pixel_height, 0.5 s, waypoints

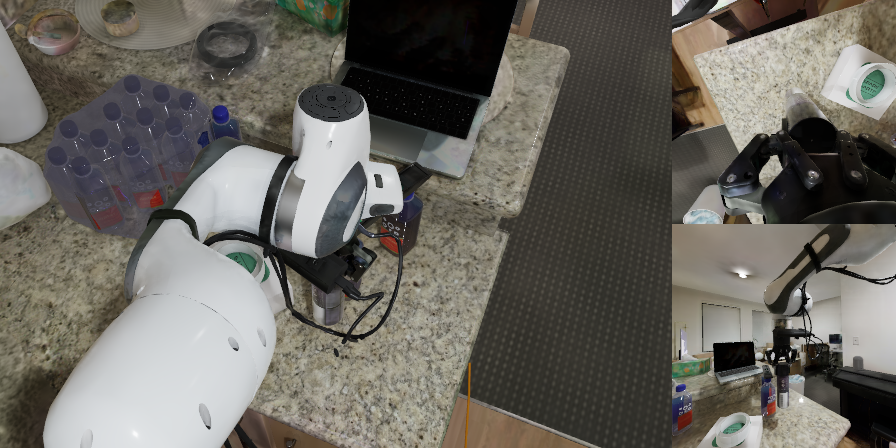R -8 808 473, -1 100 0, -79 -1 62, 50. Camera 1034, 0 83 56, 100 0 0

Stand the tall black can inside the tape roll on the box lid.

R242220258501493498461
